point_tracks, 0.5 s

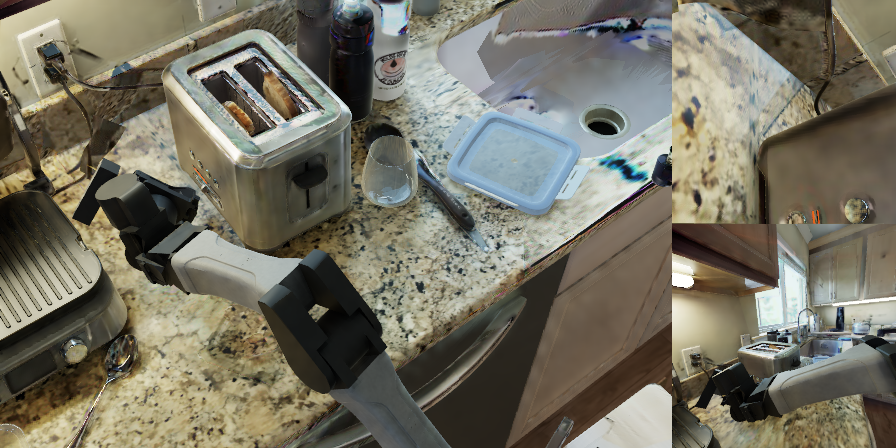R -215 -44 1301, -6 -52 85, 53 -74 -42, 0. Camera 1025, 0 -64 -77
0: (183.3, 237.9, 1.199)
1: (187.2, 199.3, 1.306)
2: (193.5, 189.1, 1.297)

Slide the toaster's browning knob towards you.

0: (195.0, 229.9, 1.207)
1: (195.5, 193.0, 1.314)
2: (201.9, 182.6, 1.306)
